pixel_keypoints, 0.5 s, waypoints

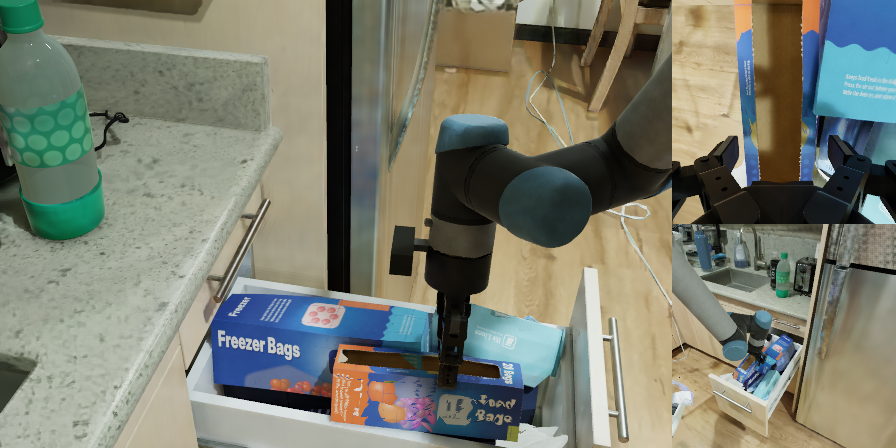R 136 169 931, -5 93 36, 12 -35 93, 78. Camera 511, 0 -80 -60

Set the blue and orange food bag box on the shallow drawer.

R619597505609748525608710484
